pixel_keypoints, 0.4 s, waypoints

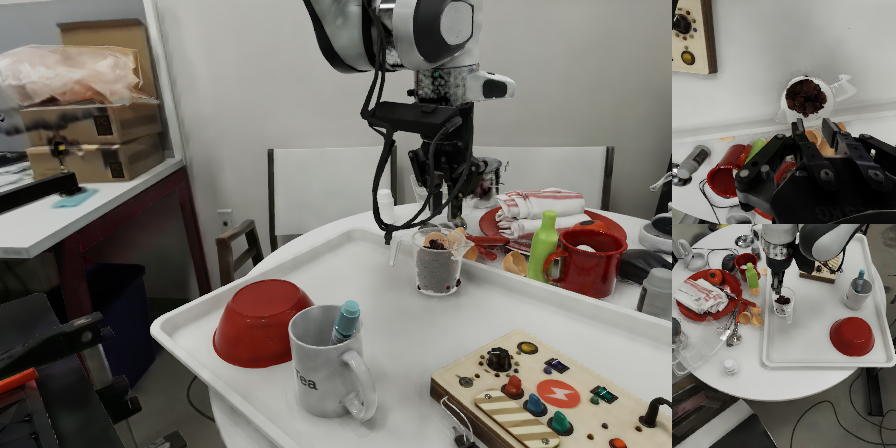R 168 -20 701, 8 91 40, -60 -27 75, 26. Camera 396, -6 -92 -39

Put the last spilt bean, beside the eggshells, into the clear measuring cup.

R589260391613404369566389425
